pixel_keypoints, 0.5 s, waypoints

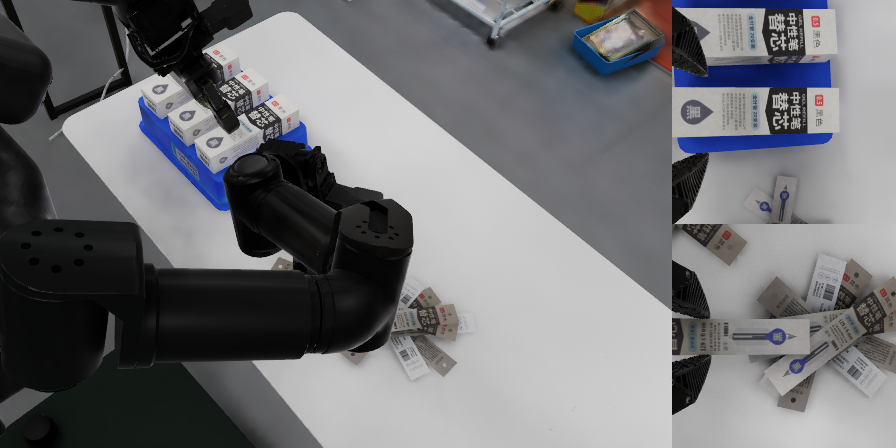R -25 88 1187, 16 70 69, -40 69 -60, 34. L -201 -179 1260, 19 46 87, 62 63 -47, 70. Camera 1064, 1 -60 -80

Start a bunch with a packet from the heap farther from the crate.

R402523505426571509418606513 L361282500399368501373326499
